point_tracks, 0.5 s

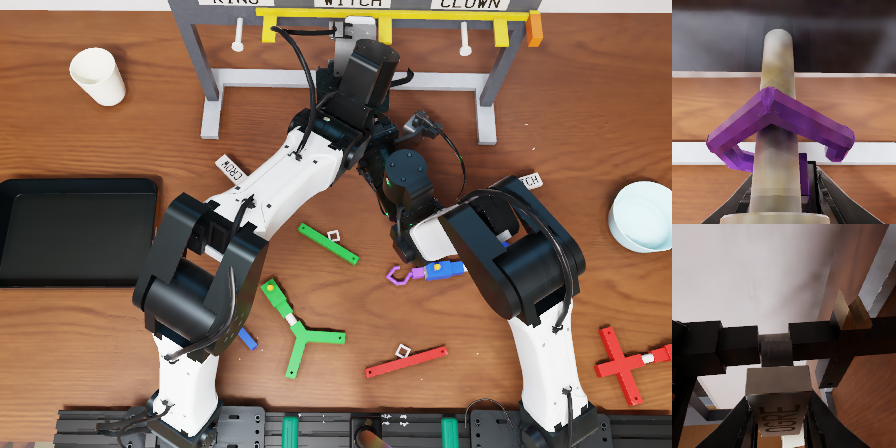R 30 -184 898, -39 -85 35, 4 37 93, 22. L 28 -241 854, 4 -64 77, 100 2 -4, 23. Camera 892, 0 -34 -94
0: (386.4, 170.4, 0.856)
1: (354.6, 101.5, 0.878)
2: (354.7, 116.0, 0.917)
10: (353.0, 102.4, 0.762)
11: (368.9, 65.3, 0.853)
12: (340.4, 65.1, 0.855)

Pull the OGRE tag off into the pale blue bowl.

0: (386.2, 178.4, 0.845)
1: (354.6, 111.8, 0.878)
2: (354.5, 122.3, 0.904)
10: (353.0, 102.2, 0.762)
11: (363.5, 65.1, 0.854)
12: (345.7, 65.0, 0.855)
